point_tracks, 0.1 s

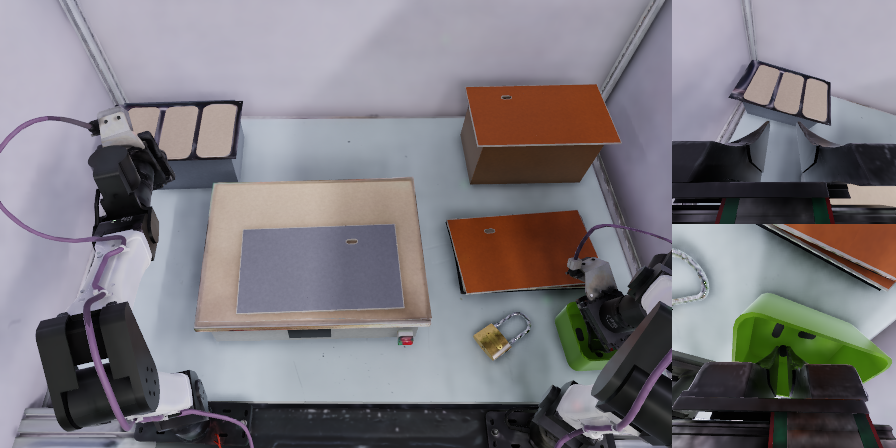R 486 221 936, -9 34 94, 92 -33 21, 11. L -347 -124 929, -20 -68 70, 96 -29 -1, 41. Camera 937, -2 -54 -84
0: (637.9, 333.9, 0.824)
1: (588.8, 345.5, 0.933)
2: (602.4, 339.1, 0.939)
10: (144.8, 199.4, 0.845)
11: (164.9, 152.7, 0.929)
12: (133.7, 162.2, 0.930)

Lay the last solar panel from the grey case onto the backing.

0: (652.2, 320.5, 0.786)
1: (602.0, 332.4, 0.897)
2: (610.9, 328.0, 0.901)
10: (149.0, 206.1, 0.871)
11: (164.2, 154.8, 0.944)
12: (138.7, 169.1, 0.956)
